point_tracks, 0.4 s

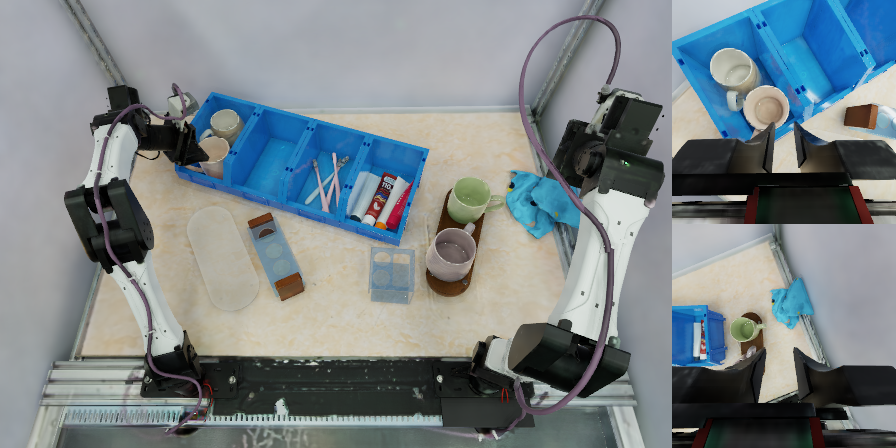R 425 -96 785, 29 -27 92, 92 33 -20, 45. L -327 -175 1055, 67 -12 73, 63 61 -48, 29. Camera 964, -3 -49 -87
0: (586.6, 183.0, 0.675)
1: (552.4, 165.8, 0.791)
2: (589.3, 176.6, 0.778)
10: (153.3, 151.6, 0.967)
11: (206.5, 157.2, 1.043)
12: (196.8, 146.6, 1.067)

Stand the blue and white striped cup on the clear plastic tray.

0: (586.6, 183.1, 0.675)
1: (552.2, 165.8, 0.791)
2: (589.2, 176.6, 0.779)
10: (154.9, 146.5, 0.948)
11: (200.2, 143.8, 1.047)
12: (184.3, 137.4, 1.060)
